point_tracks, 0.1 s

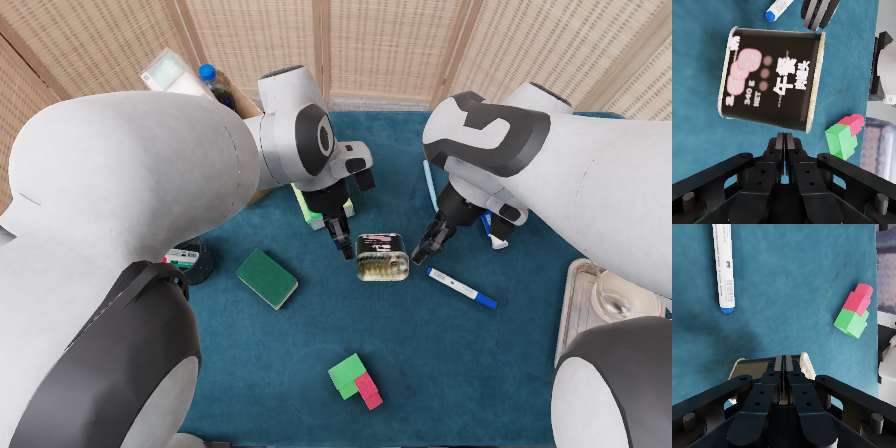R 150 53 770, -41 69 60, -35 49 -80, 1. L 20 47 780, 29 79 54, 14 52 -84, 1. Camera 847, 0 -36 -93
0: (459.1, 205.9, 0.697)
1: (421.3, 250.6, 0.778)
2: (418.9, 257.1, 0.761)
10: (326.8, 195.2, 0.715)
11: (347.8, 253.5, 0.771)
12: (345.8, 246.7, 0.789)

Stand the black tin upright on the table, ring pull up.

0: (446.3, 202.6, 0.712)
1: (410.7, 254.6, 0.776)
2: (409.0, 259.3, 0.758)
10: (350.2, 192.9, 0.724)
11: (366.7, 256.2, 0.764)
12: (364.5, 251.1, 0.783)
